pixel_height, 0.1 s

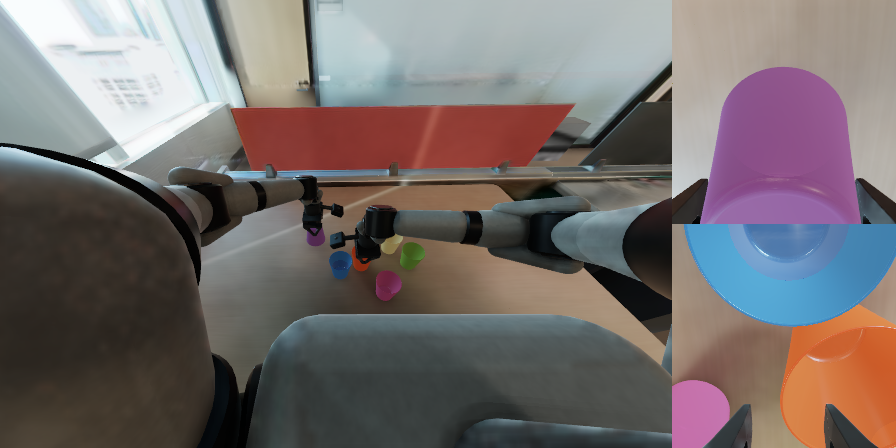R 89 520 347, -2 100 3, 0 -3 100, 31. L -83 541 498, 1 100 0, 0 0 -100, 61. Base. Camera 628, 0 72 69, 100 0 0

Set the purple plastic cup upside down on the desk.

R364257108500500499501 L315228087501500500495 B500500500
